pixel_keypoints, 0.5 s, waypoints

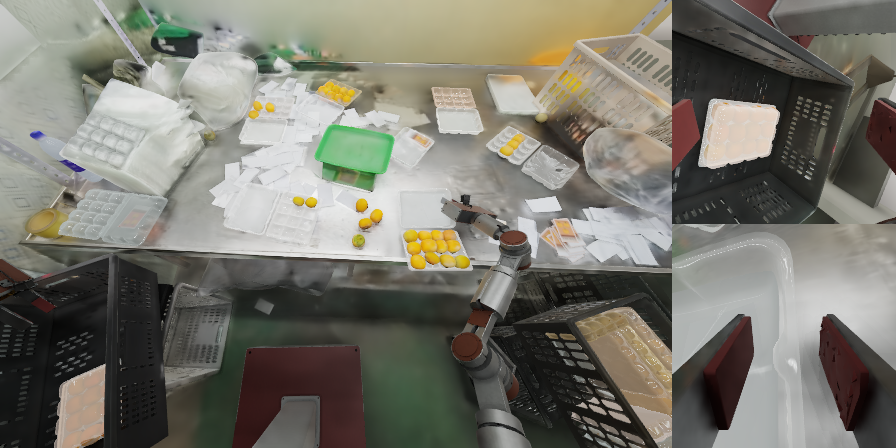R 446 -89 867, -16 -45 88, 96 12 24, 33. L -765 232 555, 51 77 39, 49 12 -87, 84. Camera 764, 0 -46 -89

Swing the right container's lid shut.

R632485500607465502616468498 L151589500188650507214623495
